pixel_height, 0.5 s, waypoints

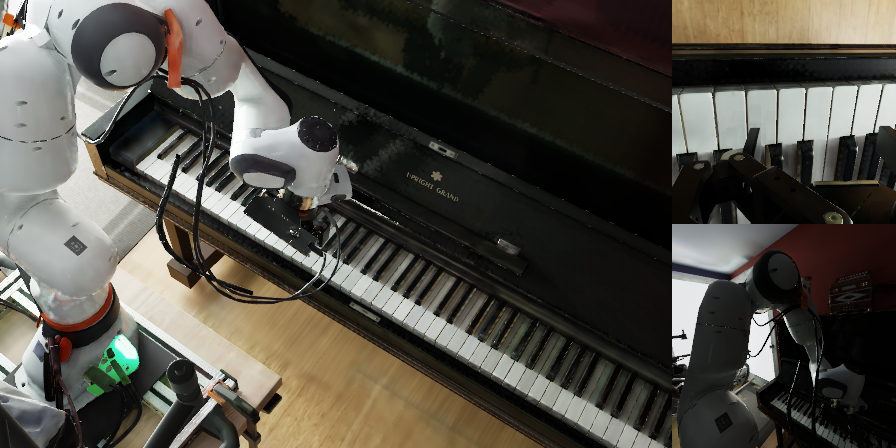R -90 1213 844, -18 98 11, -82 -21 53, 88. Camera 1240, 0 81 58, 100 0 0

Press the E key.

R285231035501502499500
